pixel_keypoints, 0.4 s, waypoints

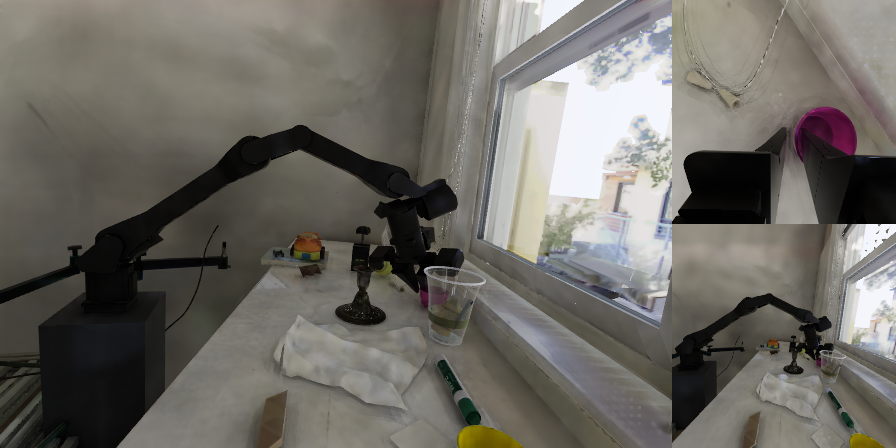R 178 136 694, 30 87 38, 79 -1 -61, 12. Camera 248, 8 -99 -14

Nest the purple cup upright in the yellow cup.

R571523499579594494588596505
